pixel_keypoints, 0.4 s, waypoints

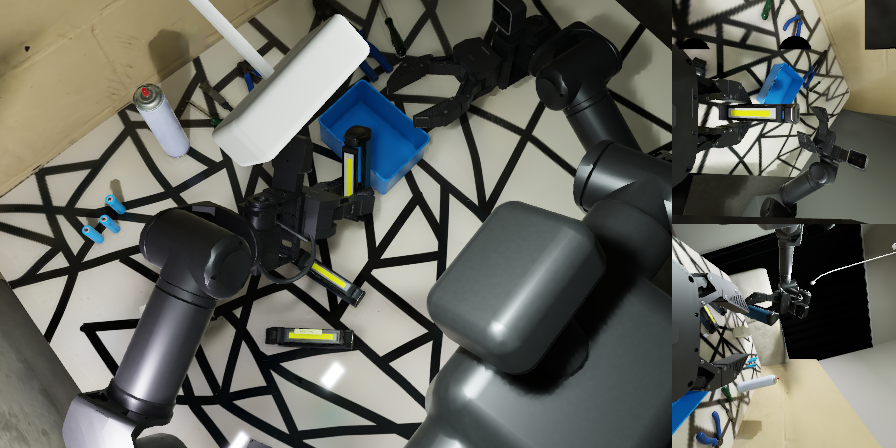R 106 -194 1038, -87 46 -14, -47 -73 51, 79. L 31 -49 1015, 48 -21 85, 87 26 -42, 36. Camera 1201, 0 -29 -96

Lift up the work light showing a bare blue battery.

R589308490562384460521343448 L462460470514437471505428456
